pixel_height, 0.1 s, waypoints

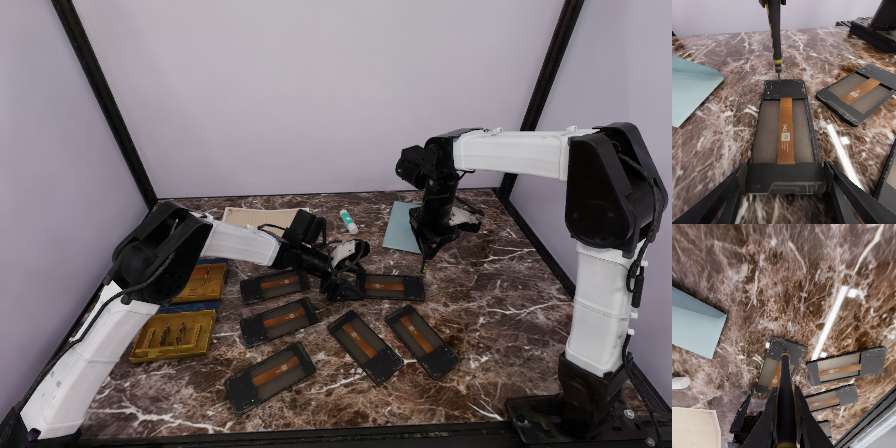R 192 510 527, 1 100 0, 26 -1 -97, 15. L 49 609 528, 86 51 -6, -7 0 -100, 73. Camera 622, -1 63 78, 100 1 0

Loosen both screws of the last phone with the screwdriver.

R427254106500499499485 L360283012500500501489
